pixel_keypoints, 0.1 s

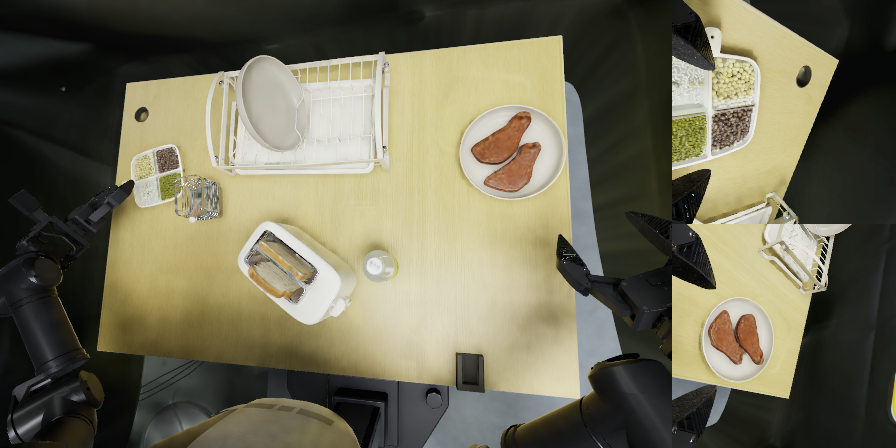R 386 -4 540, -12 -69 71, 92 -35 -19, 92. L -548 -111 927, 37 -73 58, 80 -7 -60, 92. Camera 852, -23 -12 -97

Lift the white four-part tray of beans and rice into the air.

L256488527296432532279449531
